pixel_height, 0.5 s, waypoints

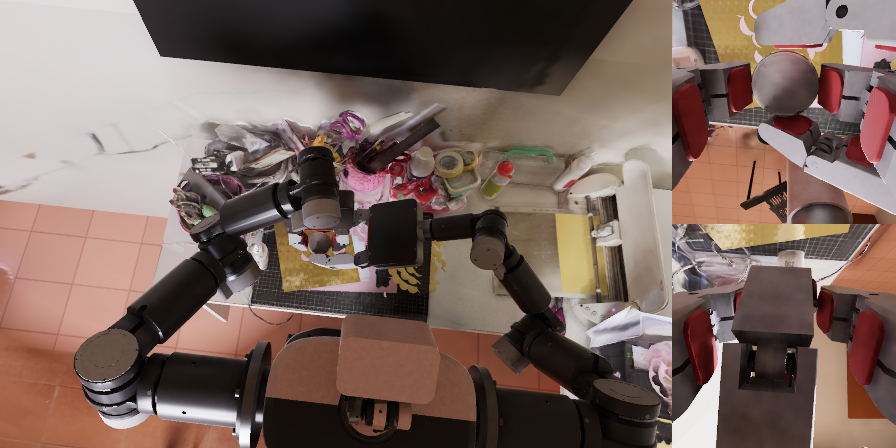R -31 1147 352, -86 51 5, -6 -1 -100, 65. L -25 1150 353, -1 100 -4, 100 0 -5, 50. Camera 1296, 1 94 33, 100 -1 0

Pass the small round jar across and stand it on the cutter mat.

R316244147501500500482 L320244146500500500499
